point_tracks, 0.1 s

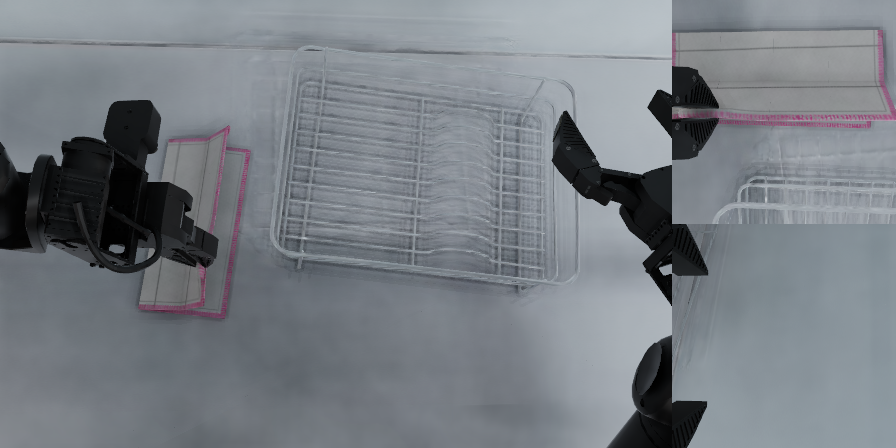R 292 -138 684, -27 -81 53, 96 -23 14, 108. L -172 38 780, 16 32 93, 99 1 -17, 9. Camera 847, 9 -31 -95
0: (660.1, 182.3, 0.620)
1: (547.7, 110.1, 0.674)
2: (652.3, 86.9, 0.693)
10: (158.3, 224.0, 0.668)
11: (209.8, 254.8, 0.778)
12: (188.2, 254.3, 0.783)

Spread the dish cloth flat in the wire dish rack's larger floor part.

10: (125.2, 207.6, 0.654)
11: (191.1, 239.9, 0.760)
12: (176.8, 240.7, 0.766)
